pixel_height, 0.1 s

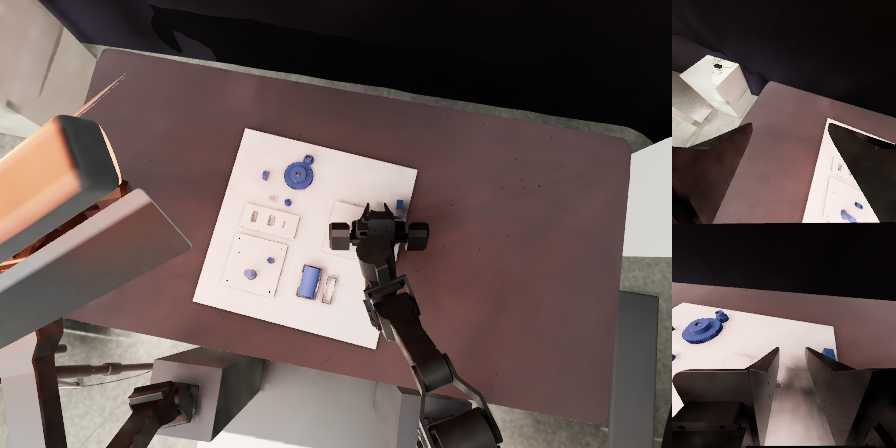R 73 915 195, 1 49 87, 100 -1 -1, 29. L -381 663 180, -13 63 77, 98 -2 18, 86. Camera 965, -1 98 18, 100 1 0

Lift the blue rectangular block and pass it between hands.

R396218048513514501498 L083184302
